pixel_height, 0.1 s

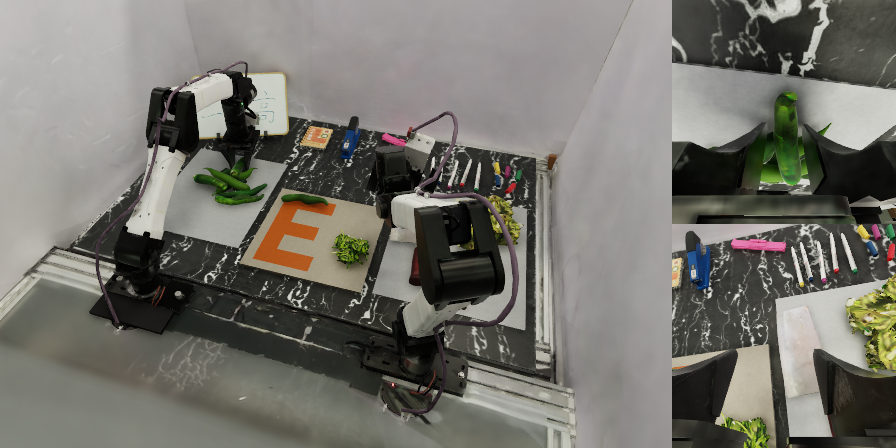R 150 687 777, 33 37 87, 91 14 -40, 88. L -289 811 1019, 0 100 3, 99 0 -14, 39. Camera 829, -1 72 69, 100 1 0

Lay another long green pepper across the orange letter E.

R403186142 L241164020500500499501
